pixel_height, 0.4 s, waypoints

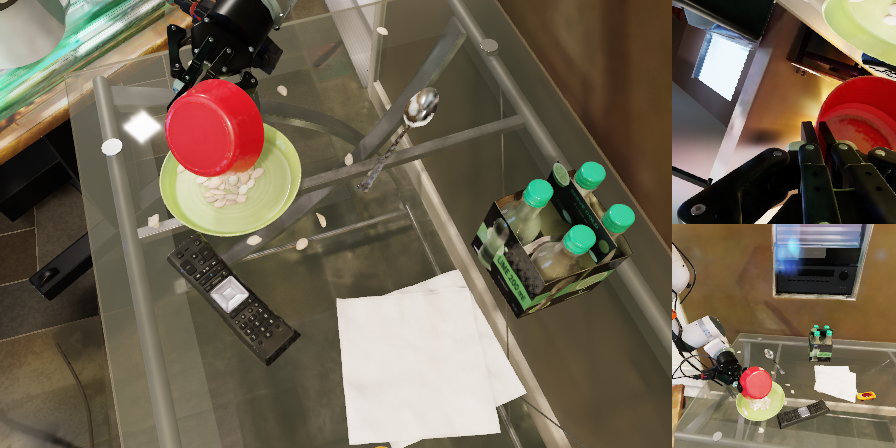R -181 519 431, -48 16 -86, 84 37 -40, 6. Camera 631, 2 89 46, 100 -2 0

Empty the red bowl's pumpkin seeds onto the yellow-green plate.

R178116102493492491494
